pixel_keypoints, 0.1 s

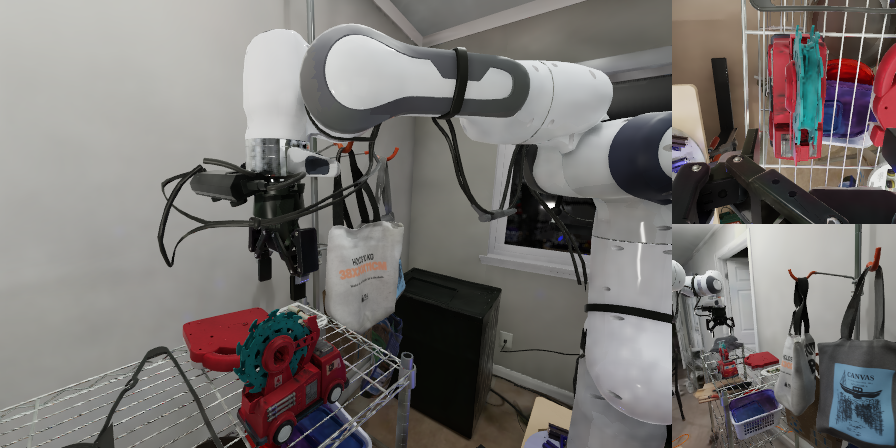R -85 101 413, -2 99 17, -69 -13 71, 88. Camera 385, 0 -99 -17

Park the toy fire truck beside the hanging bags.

R443484500465617504428586496
